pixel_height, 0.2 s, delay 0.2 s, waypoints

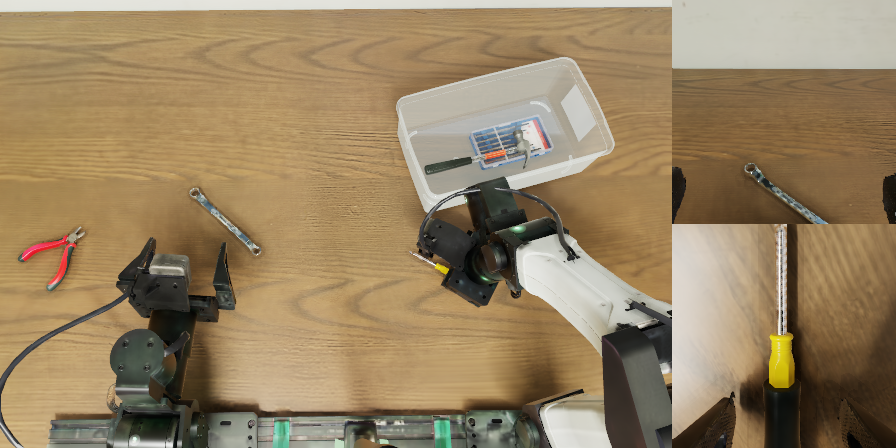R 200 884 222, -15 98 11, 48 -2 88, 51. L -199 742 219, 7 15 99, 100 1 -7, 94. Camera 904, 0 95 33, 100 0 0

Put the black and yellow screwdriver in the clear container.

R459276014498501500501 L187249162500500500500
